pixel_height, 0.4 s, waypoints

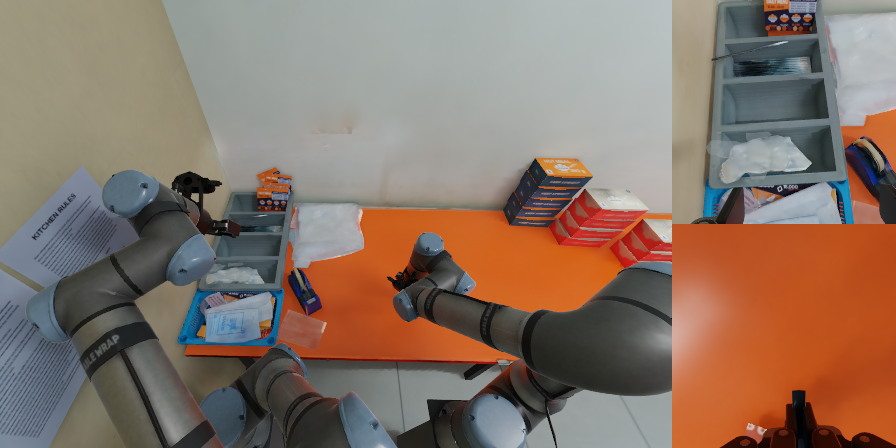R 269 940 479, 1 100 0, -77 0 64, 8. L -305 567 460, 4 89 46, 100 -2 -4, 88. Camera 975, 0 75 66, 100 0 0

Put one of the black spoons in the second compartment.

R410291062500500500492
